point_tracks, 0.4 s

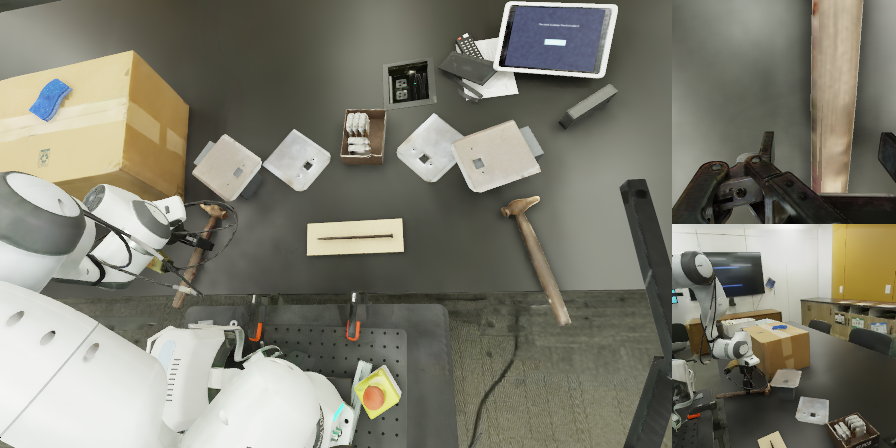R -385 54 1049, 30 30 91, -88 -27 38, 77. Camera 954, -20 -28 -94
0: (171.3, 231.3, 0.940)
1: (213.9, 248.0, 1.031)
2: (188.7, 238.1, 1.068)

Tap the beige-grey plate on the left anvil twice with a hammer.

0: (173.1, 230.3, 0.950)
1: (214.7, 247.0, 1.042)
2: (189.3, 238.1, 1.077)
